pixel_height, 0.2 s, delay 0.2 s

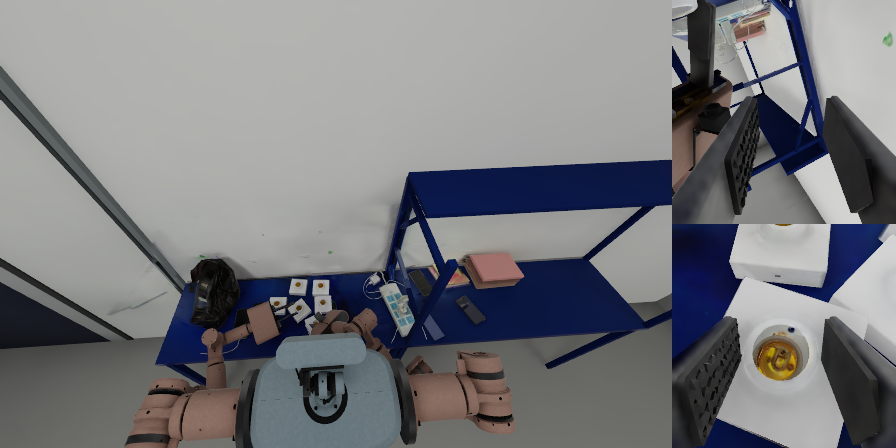R -103 1151 468, -48 77 41, 67 1 74, 43. L -202 1075 497, 90 -1 43, -41 -29 86, 36. Camera 1219, -1 73 69, 100 1 0

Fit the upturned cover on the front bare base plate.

R315323063501500500458 L293309144500500500501
